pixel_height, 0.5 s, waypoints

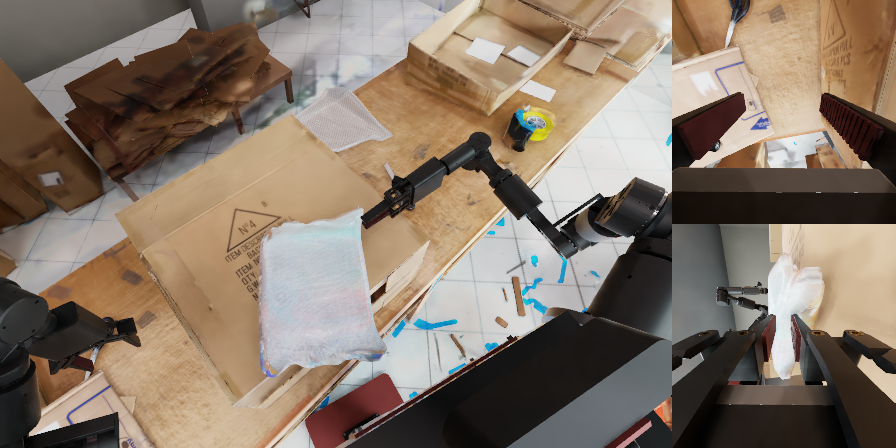R 80 750 454, -81 14 -56, 12 99 8, 19. L -460 791 150, 0 100 -1, 87 1 50, 86. Camera 1110, 0 86 51, 100 0 0

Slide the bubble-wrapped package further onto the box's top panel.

R370220362504498493481
